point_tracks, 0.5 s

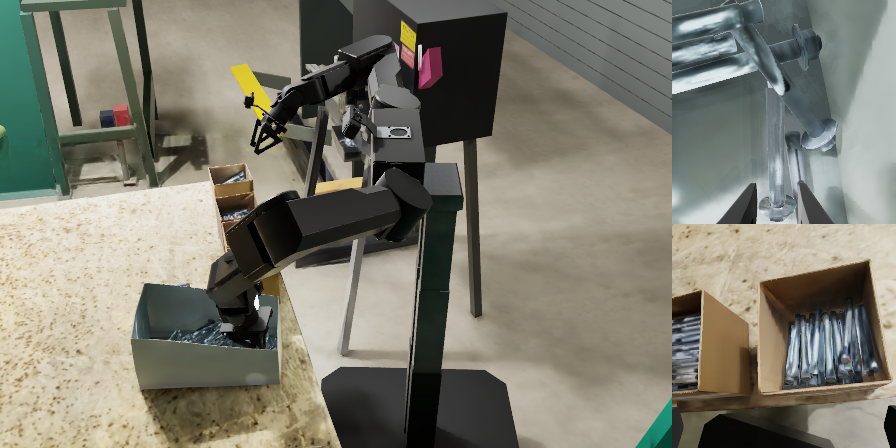R -218 -213 2107, -60 79 11, -21 -29 93, 99. L -169 263 1665, 23 72 65, 96 -6 -27, 19. Base. Camera 1203, 0 -83 -56
0: (282.4, 111.1, 2.094)
1: (258.9, 150.7, 2.052)
2: (254.1, 142.3, 2.163)
10: (241.2, 309.3, 1.587)
11: (266.7, 345.3, 1.660)
12: (249.8, 345.6, 1.670)
base: (0.000, 0.000, 0.000)

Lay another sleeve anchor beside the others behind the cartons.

0: (282.3, 111.0, 2.094)
1: (258.8, 150.7, 2.052)
2: (254.0, 142.2, 2.163)
10: (241.3, 315.3, 1.594)
11: (266.8, 350.7, 1.667)
12: (249.6, 351.0, 1.678)
